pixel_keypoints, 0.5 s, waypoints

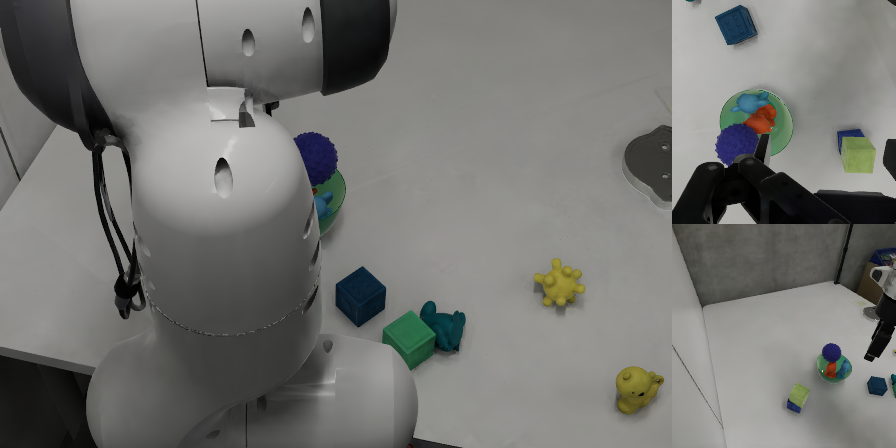R -131 -119 1145, 3 62 78, -96 24 -16, 88. Camera 1115, 0 -65 -76

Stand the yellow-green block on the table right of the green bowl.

R311307661358383650287414643
